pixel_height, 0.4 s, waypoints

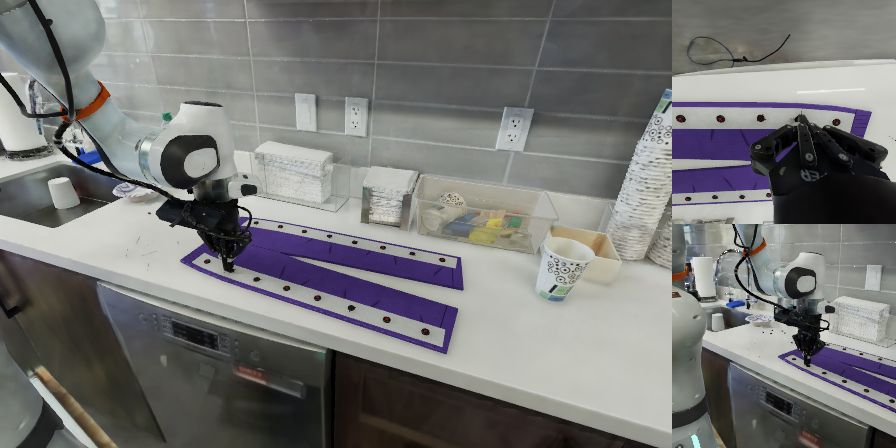R -235 454 626, -1 100 -1, -91 -1 41, 1. Camera 481, 1 49 87, 100 -1 0

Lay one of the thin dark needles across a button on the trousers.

R229265026501500499499
